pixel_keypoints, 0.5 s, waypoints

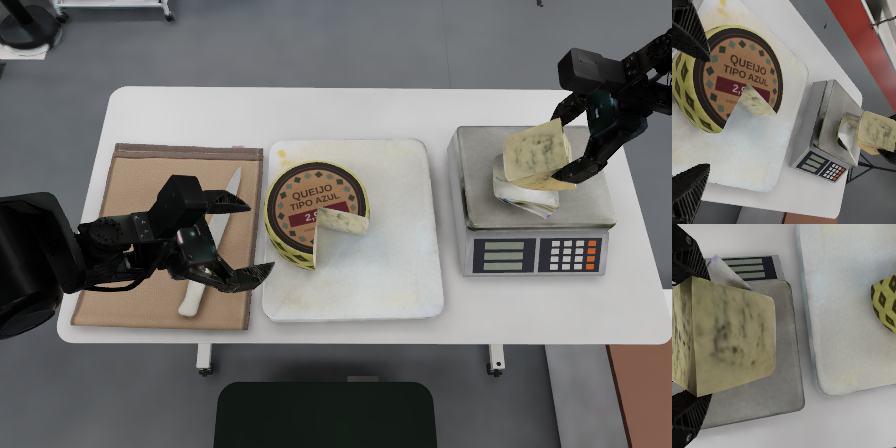R 368 -116 768, -27 33 90, 10 -92 37, 85. L -105 18 692, 68 -6 73, 43 84 -33, 95. Camera 866, 1 -37 -93

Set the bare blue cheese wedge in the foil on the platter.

R763348517709438518706368511 L365528500
